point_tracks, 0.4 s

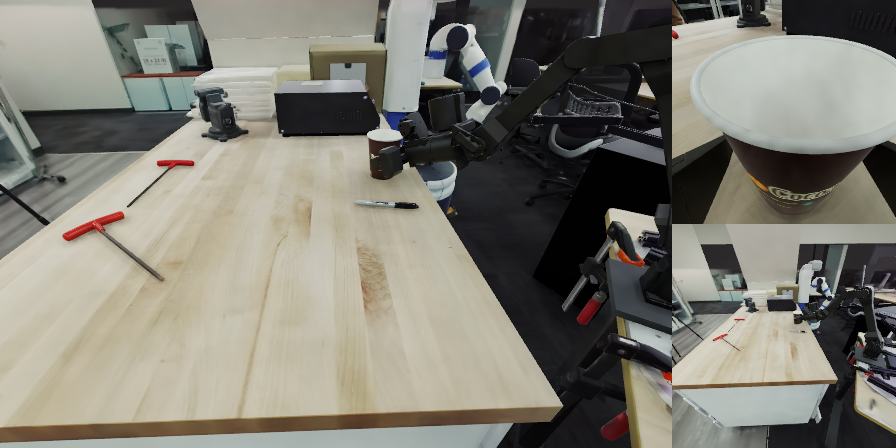R 125 -170 752, -65 -7 75, 71 -40 58, 86. Camera 334, -1 -83 -56
0: (427.6, 151.1, 0.661)
1: (372.0, 162.7, 0.721)
2: (397.9, 151.2, 0.782)

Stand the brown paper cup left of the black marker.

0: (427.5, 151.2, 0.661)
1: (373.6, 162.0, 0.725)
2: (396.4, 151.9, 0.779)
